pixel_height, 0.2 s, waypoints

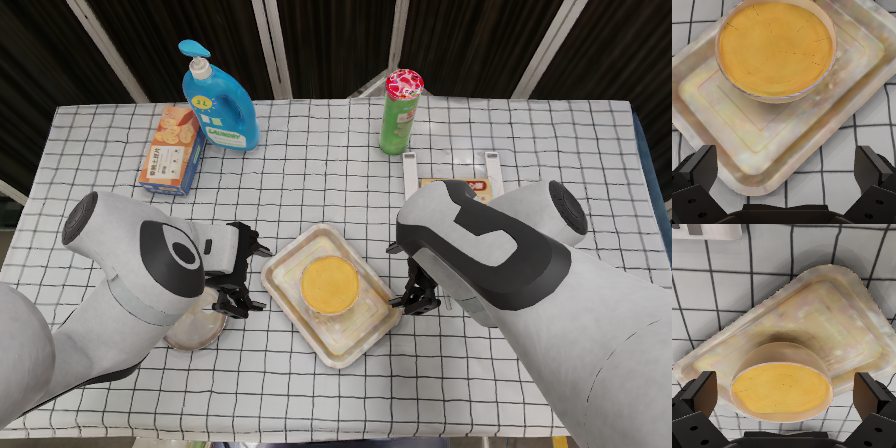R 86 715 195, -50 87 0, 1 0 -100, 85. L -140 725 193, 49 87 1, -6 4 -100, 85. Camera 839, -2 92 38, 100 2 0

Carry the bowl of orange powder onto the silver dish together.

R390276120500500500500 L267278115498497500501
